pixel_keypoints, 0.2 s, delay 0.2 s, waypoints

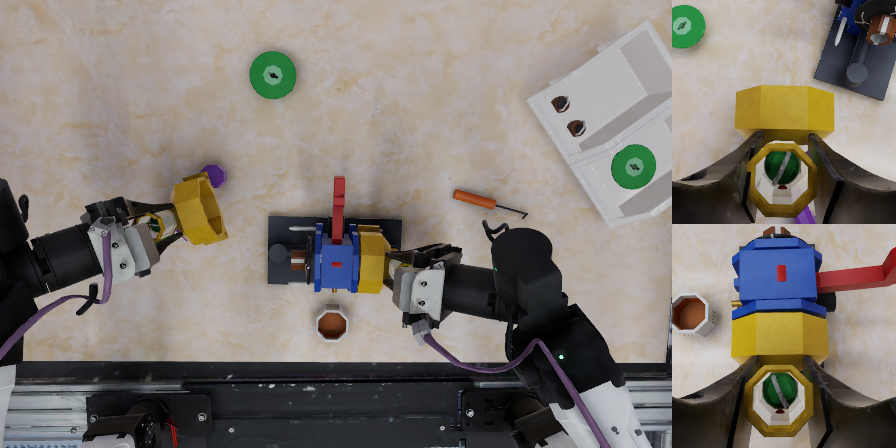R 75 62 660, -88 -12 46, 8 -99 -12, 35. L -207 -3 604, 78 -34 53, 32 94 13, 35. Camera 783, 3 11 -99

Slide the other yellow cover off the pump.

R647592500556579497556558503 L171511464280442460270421468
